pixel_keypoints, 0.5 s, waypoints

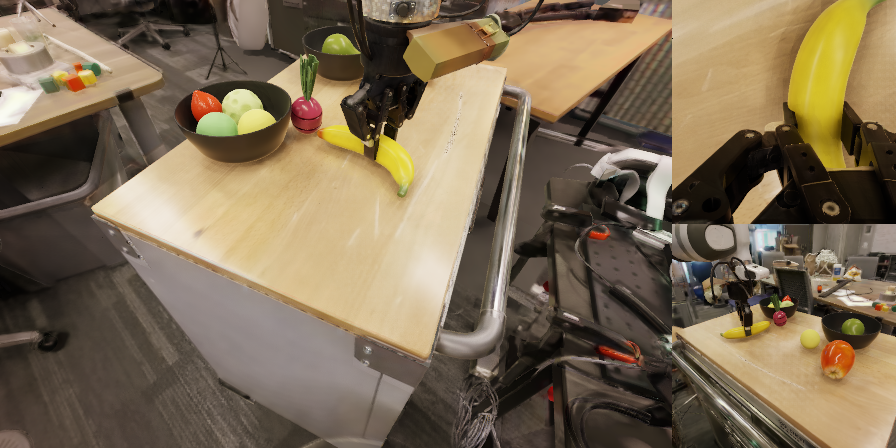R 64 -114 477, -1 68 74, -76 47 -44, 33. Camera 300, 0 -68 -73

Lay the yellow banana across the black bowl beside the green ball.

R544174397540326403531335428
